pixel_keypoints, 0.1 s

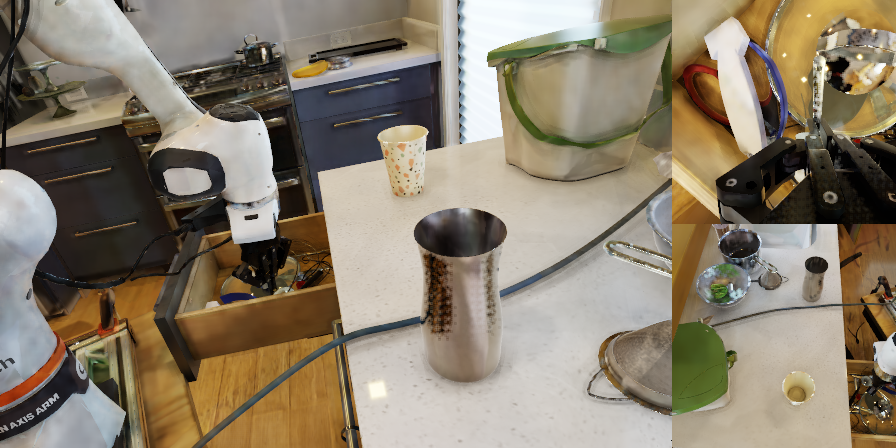R -126 120 795, 6 82 58, 58 -50 65, 7. Camera 373, -16 -85 -50

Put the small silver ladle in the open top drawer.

R424519499429599503437589498
